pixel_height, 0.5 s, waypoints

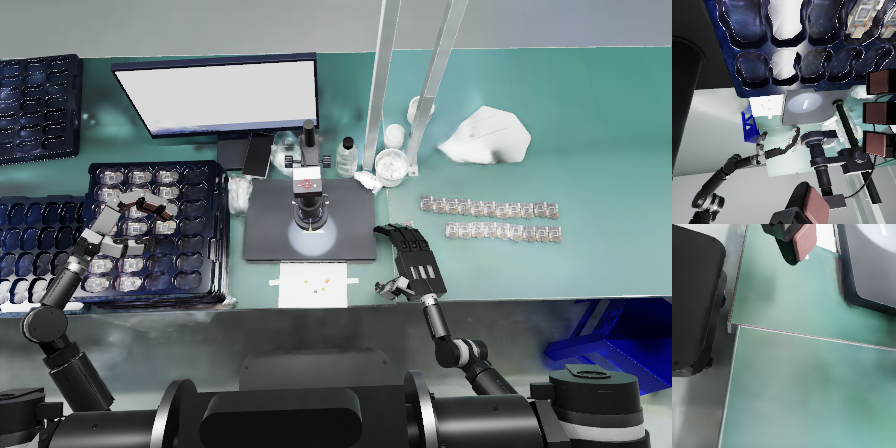R 159 1428 362, -93 16 33, 36 63 69, 117, tips -37 85 166, 68 209 226, 67 236 200, 63 257 170. L -422 1135 383, 87 -40 28, -16 -77 -61, 86, tips -26 -96 161, 0 -184 190, -5 -210 167, -5 -228 136. Camera 1466, 1 94 34, 100 -1 0

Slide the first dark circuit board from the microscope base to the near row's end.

R386274038500505500500t501500500m500500500r499500500 L155236331501500501499t501500500i500500500r500500500
